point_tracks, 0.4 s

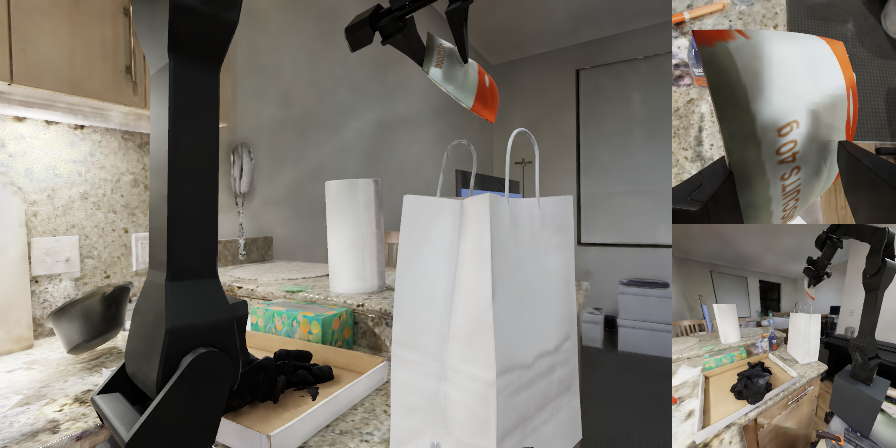R 132 -195 506, 50 72 47, 79 -17 -58, 36. Camera 326, -2 -100 -3
0: (403.7, -42.7, 0.449)
1: (425.0, 69.2, 0.523)
2: (469.4, 50.9, 0.490)

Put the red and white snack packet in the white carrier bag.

0: (412.2, -23.9, 0.457)
1: (431.8, 83.4, 0.531)
2: (474.5, 68.4, 0.497)
